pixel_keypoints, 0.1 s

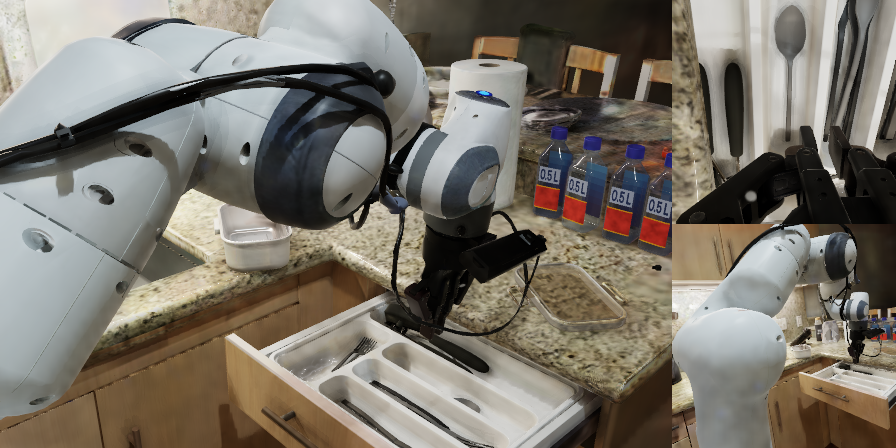R 138 148 1012, -11 88 47, -73 25 -64, 13. Camera 553, 0 -92 -40

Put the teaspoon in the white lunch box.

R622571517613666518600679519
